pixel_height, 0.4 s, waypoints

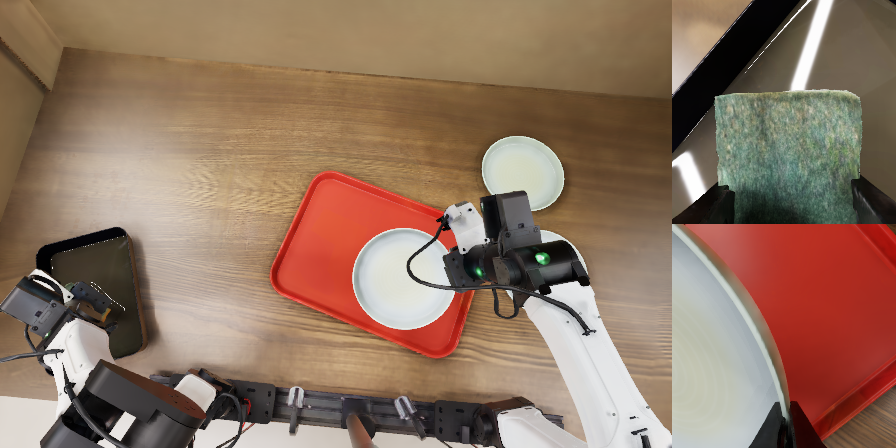R 212 757 177, -22 94 24, 90 11 42, 3. L -480 849 109, -48 83 27, 54 3 84, 45. Camera 924, 1 95 31, 100 -1 0

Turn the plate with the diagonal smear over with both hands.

R452265156499501495497 L086304044503503498490
